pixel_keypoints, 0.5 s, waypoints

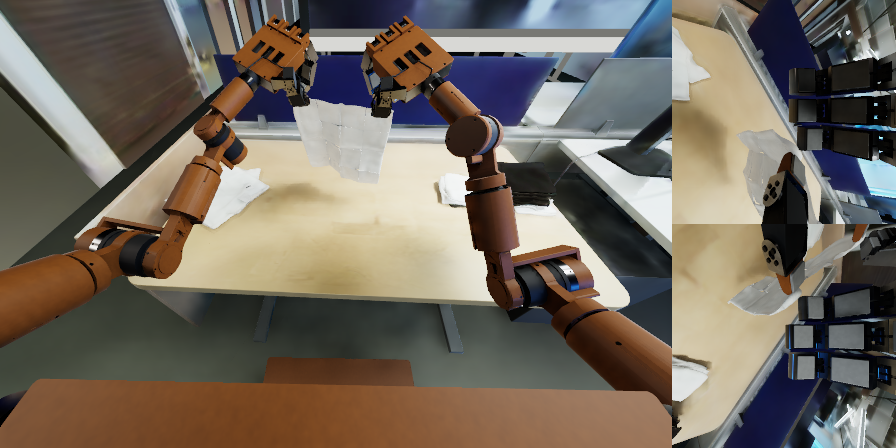R 117 -326 628, 6 38 92, -33 88 -34, 8, tips -135 -60 124, -119 -79 110, -85 -96 110, -65 -123 100. L -95 -377 673, 6 37 93, -20 -91 37, 8, tips -134 69 120, -116 86 109, -83 103 107, -59 126 100. Base. Head 0 49. Camera 645, -1 -67 -74

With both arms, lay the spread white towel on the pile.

R548256500544320498541327502t500500500i500500500m499499500r499499500 L459245500467307498469313502t500500500i500500500m500500500r500500500 B518517522 E500499
